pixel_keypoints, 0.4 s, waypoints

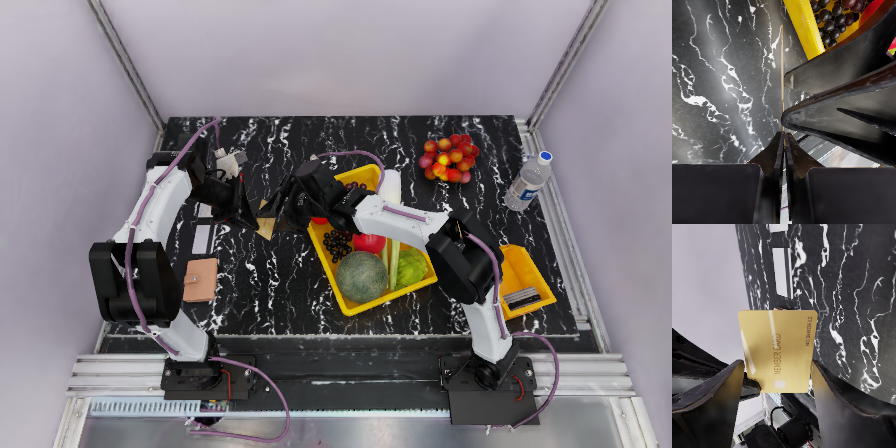R -151 -13 954, -74 -2 67, 58 47 66, 53. L -186 -2 928, 59 26 76, 81 -20 -56, 0. Camera 963, -1 -50 -86

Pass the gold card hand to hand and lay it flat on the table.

R471492500422477495448504505 L375476500420499503416500499
